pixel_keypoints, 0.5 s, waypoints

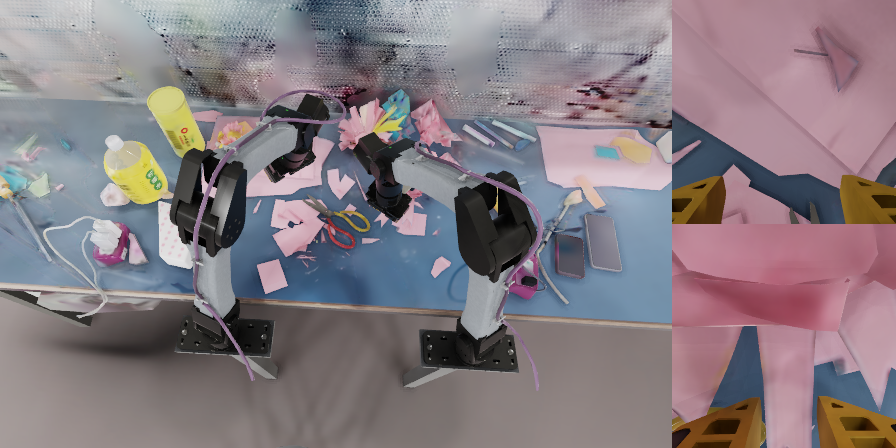R 129 -32 943, 11 35 93, 76 57 -31, 24. L -126 -143 951, -27 13 95, 80 -52 30, 56. Camera 876, 1 -46 -89

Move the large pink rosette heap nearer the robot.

R571541450560552456572566460 L490412479499444474482472470
